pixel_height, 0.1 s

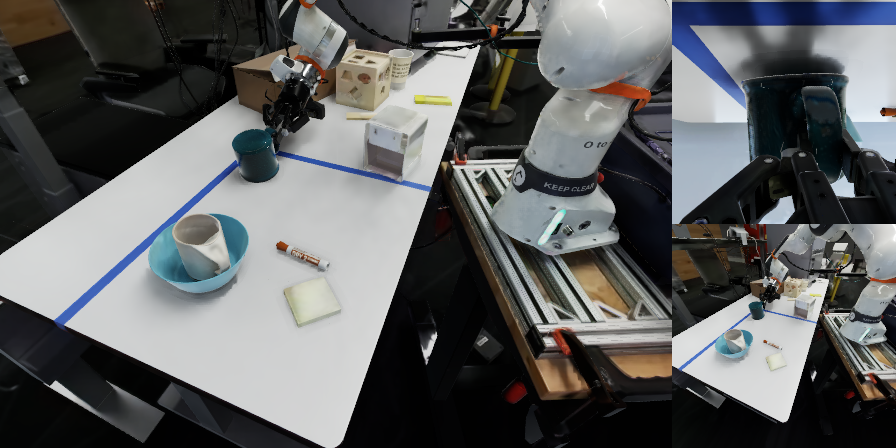R -158 460 828, -36 46 -81, 91 0 -40, 25. Camera 535, 0 68 74, 100 -1 0

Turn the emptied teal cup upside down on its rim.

R273140058506501497475
